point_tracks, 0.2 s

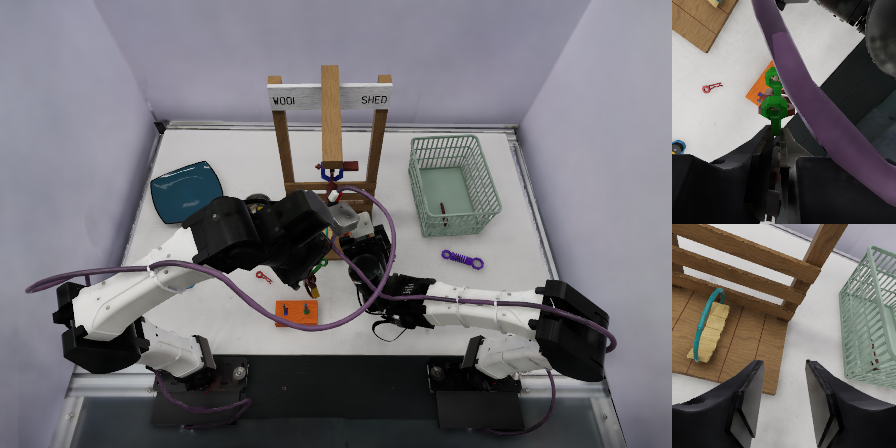R 70 25 885, -11 -73 67, 94 -30 -18, 33. L -55 84 717, 38 16 91, 63 67 -39, 6. Camera 956, 1 -51 -86
0: (377.3, 279.9, 0.804)
1: (356.2, 238.9, 0.890)
2: (379.1, 231.7, 0.880)
10: (269.7, 266.1, 0.608)
11: (309.6, 275.8, 0.712)
12: (301.0, 265.6, 0.722)

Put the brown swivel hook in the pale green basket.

0: (370.1, 313.4, 0.790)
1: (341.7, 266.2, 0.858)
2: (365.5, 258.5, 0.857)
10: (269.8, 266.1, 0.608)
11: (308.5, 274.7, 0.713)
12: (301.8, 266.8, 0.721)
